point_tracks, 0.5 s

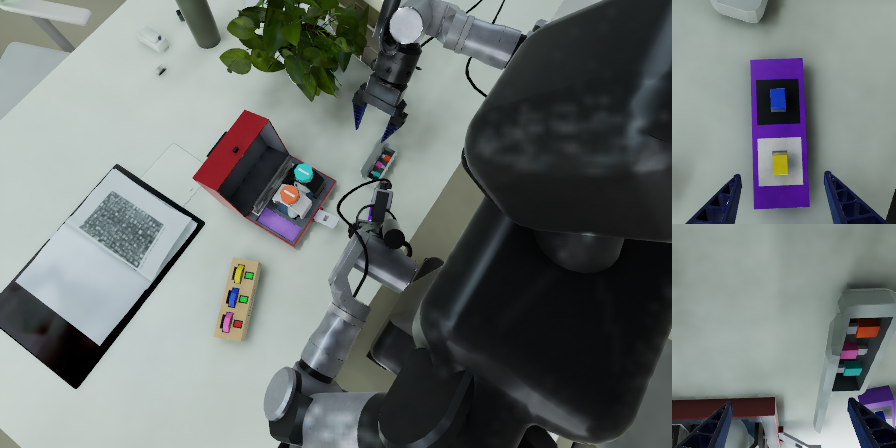R 90 -239 934, -22 59 78, 85 50 -14, 73. L 99 10 898, 11 -23 97, 98 19 -6, 54. Camera 918, 0 -27 -96
0: (385.4, 92.4, 0.840)
1: (355.2, 124.3, 0.941)
2: (386.2, 140.9, 0.927)
10: (375.4, 241.3, 0.782)
11: (390.0, 230.7, 0.896)
12: (361.0, 225.1, 0.901)

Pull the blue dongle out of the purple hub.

0: (385.4, 92.3, 0.840)
1: (355.2, 124.3, 0.941)
2: (386.3, 141.0, 0.927)
10: (374.4, 238.1, 0.813)
11: (388.7, 228.2, 0.926)
12: (360.6, 222.8, 0.931)
